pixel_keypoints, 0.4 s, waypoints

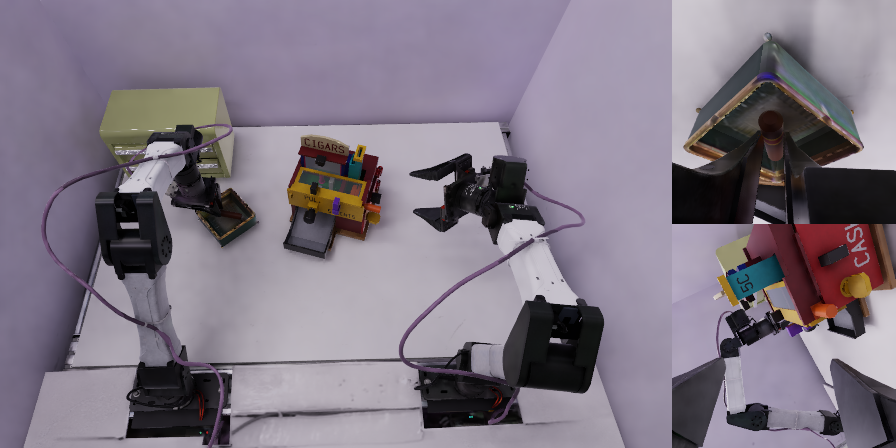R 179 -69 897, -61 -31 73, 18 85 50, 87. L -308 -35 1067, -5 50 87, 7 -86 50, 16. Camera 958, 1 -51 -86

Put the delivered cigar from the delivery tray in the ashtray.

R629475500581421502585482498 L371443505382478501380488508
